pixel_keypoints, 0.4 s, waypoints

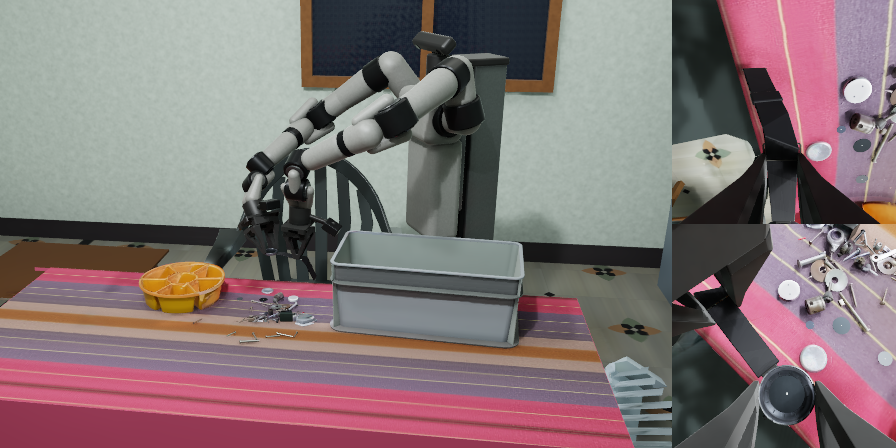R -175 64 1938, 37 90 -22, -82 20 -54, 34. L -99 78 1917, -6 93 36, -29 33 -90, 19. Camera 829, 0 -94 -34

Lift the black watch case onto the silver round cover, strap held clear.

R418481496441539495426545498 L463484497460551500463545494
